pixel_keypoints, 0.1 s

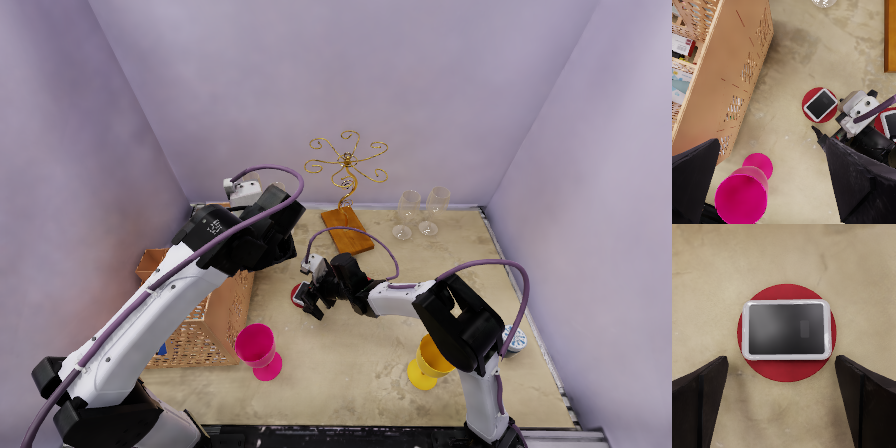R -70 212 866, -77 11 63, 42 -66 63, 87. L -163 63 609, -29 -6 95, 93 -27 27, 87. Camera 814, 0 -67 -74

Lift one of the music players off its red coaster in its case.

R504606513464625512481581509 L425561500
